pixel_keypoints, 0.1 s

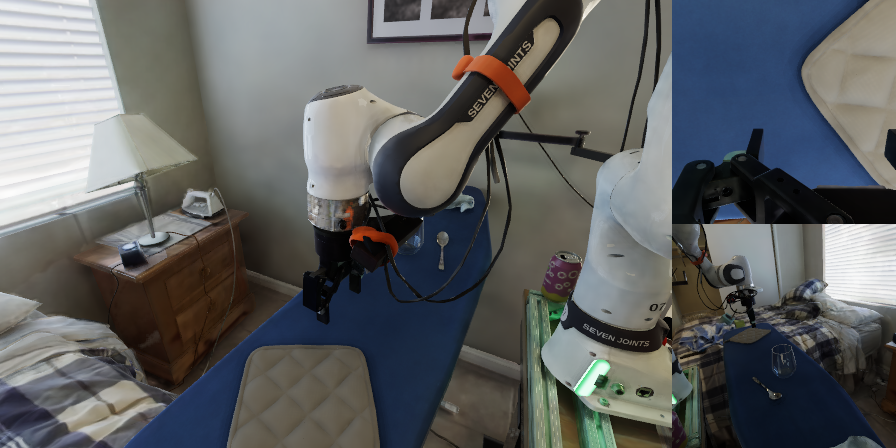R 7 140 571, 1 88 47, -60 38 -70, 88. Camera 454, -1 -90 -43

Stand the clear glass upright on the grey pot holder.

R517502559530569547497611563
